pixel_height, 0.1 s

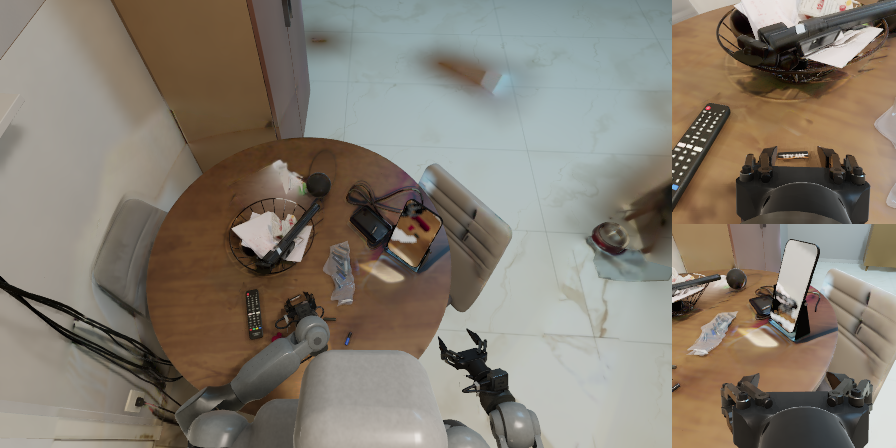R 318 1146 278, -21 56 80, 97 0 25, 89. L -168 1292 445, -30 70 65, 91 0 42, 56. Camera 1325, -2 87 50, 100 2 0

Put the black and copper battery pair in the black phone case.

L296298028500498500501
